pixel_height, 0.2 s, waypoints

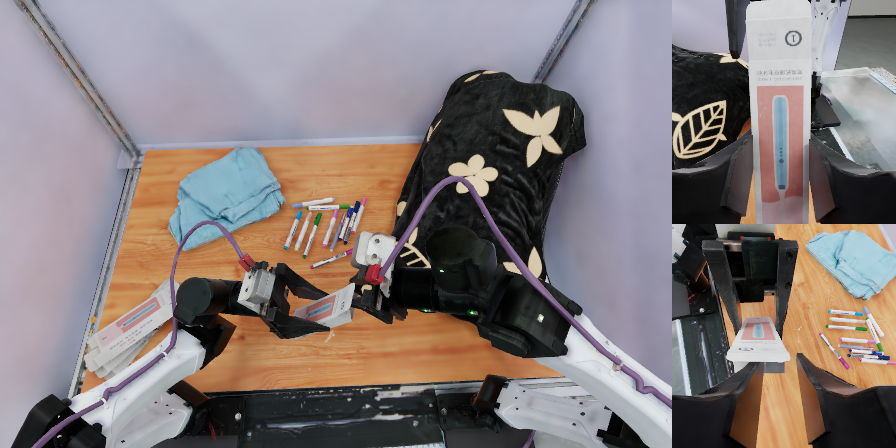R 32 556 193, -88 43 22, 20 -10 98, 29. L -12 628 179, 98 -15 -13, -14 -3 -99, 47. Camera 902, 1 87 49, 100 -1 0

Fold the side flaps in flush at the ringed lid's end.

R352293344499501500499 L325312274500500500490
